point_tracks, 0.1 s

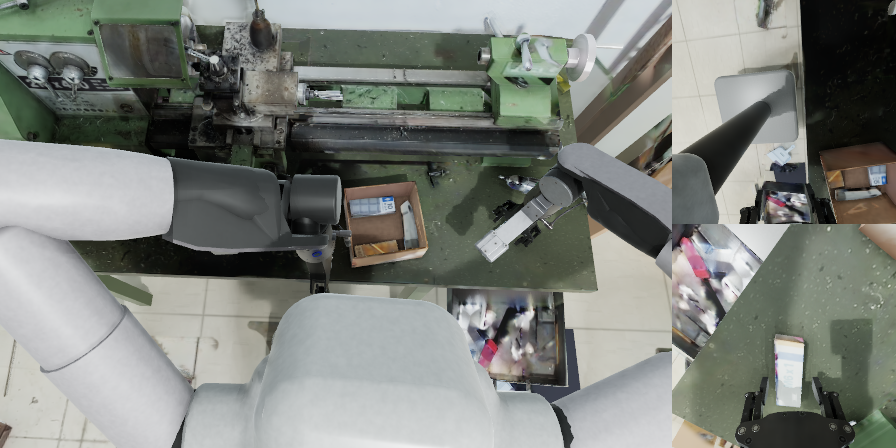R 362 10 974, 0 31 95, -61 -76 24, 55. L -17 95 791, 10 46 88, 9 -89 46, 54. Camera 971, 0 -31 -95
0: (532.5, 209.6, 0.860)
1: (521.8, 242.6, 0.965)
2: (496.9, 215.4, 0.983)
10: (316.2, 250.9, 0.685)
11: (327.9, 260.0, 0.807)
12: (323.7, 300.9, 0.774)

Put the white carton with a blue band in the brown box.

0: (529.5, 212.1, 0.872)
1: (519.5, 244.6, 0.977)
2: (494.8, 217.6, 0.995)
10: (316.1, 251.0, 0.685)
11: (327.9, 260.0, 0.807)
12: (323.7, 301.2, 0.774)
